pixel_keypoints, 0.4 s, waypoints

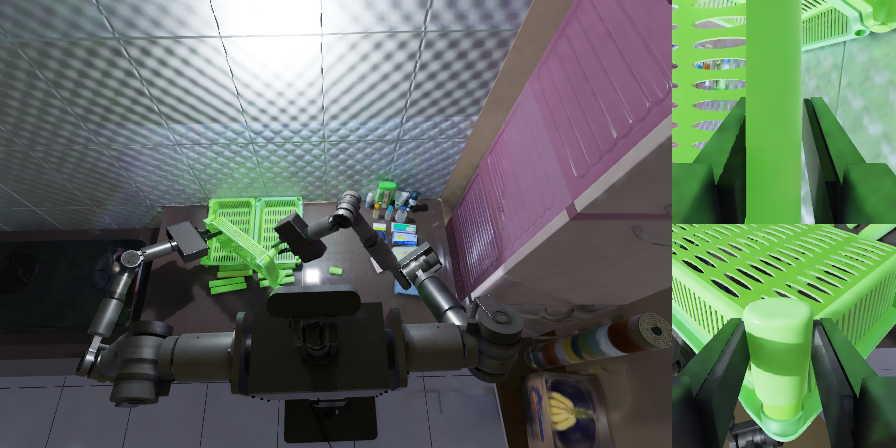R -187 79 1209, -69 31 65, 61 73 30, 23. L -438 27 1376, 74 -29 61, -63 -62 46, 15. Camera 1419, 0 -46 -89

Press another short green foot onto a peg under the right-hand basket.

R464525498440536501443543495 L351526500381508498384513503
